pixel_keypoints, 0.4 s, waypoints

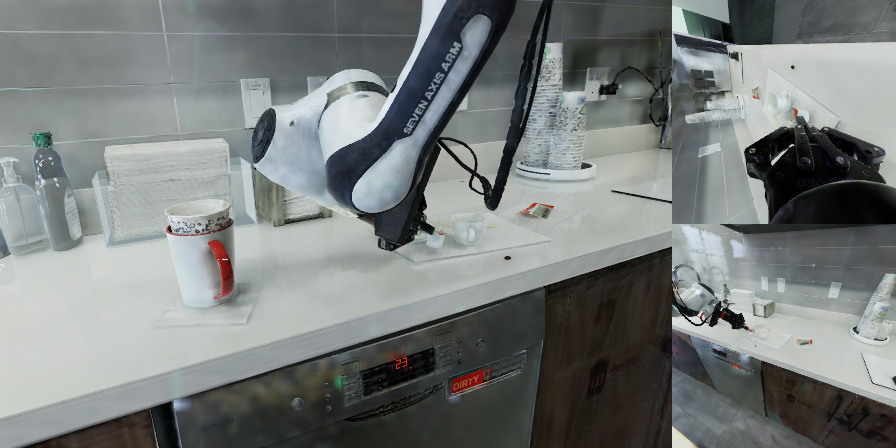R 152 7 721, 71 33 63, -37 92 -7, 2. Camera 286, -4 -95 -30

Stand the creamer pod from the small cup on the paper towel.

R542476510589502510585516511
